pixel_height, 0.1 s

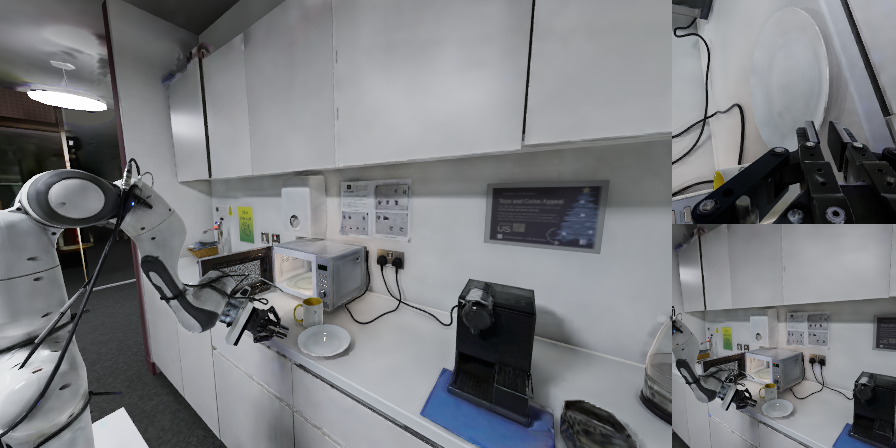R -185 481 795, 85 50 15, -46 85 -25, 15. Camera 540, 0 13 99, 100 2 0

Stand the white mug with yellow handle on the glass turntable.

R281324083478486488540
